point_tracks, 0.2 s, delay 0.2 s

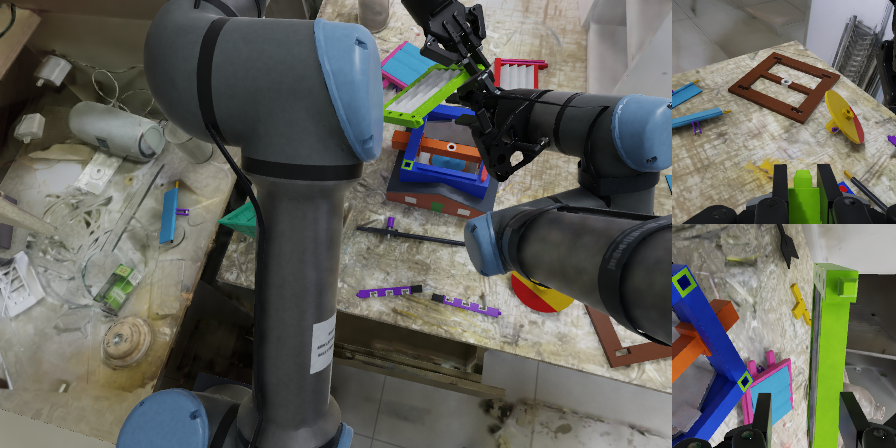R 200 -187 717, -44 -30 85, -50 -70 -51, 36. L 240 -264 744, 62 77 12, -74 63 -22, 17. Camera 885, -13 -40 -91
0: (516.5, 116.1, 0.615)
1: (464.9, 123.1, 0.731)
2: (452.5, 94.3, 0.702)
10: (435.8, 8.7, 0.730)
11: (470.8, 73.7, 0.740)
12: (485.5, 61.6, 0.748)

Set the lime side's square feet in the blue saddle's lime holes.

0: (515.8, 115.8, 0.615)
1: (464.2, 122.7, 0.730)
2: (451.8, 94.2, 0.702)
10: (434.6, 11.6, 0.733)
11: (473.5, 73.0, 0.743)
12: (481.6, 66.3, 0.747)
